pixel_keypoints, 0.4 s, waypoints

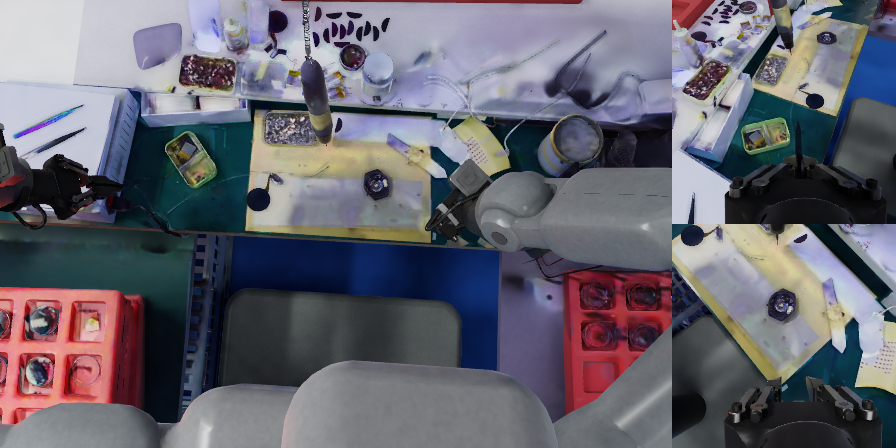R 172 -16 1249, -20 1 98, 68 -72 14, 30. L -337 -56 1172, 55 -3 84, 33 93 -18, 7. Camera 1328, 0 -19 -98

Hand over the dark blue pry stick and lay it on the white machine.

R687502537648513536675490534 L144429517212434517208415516
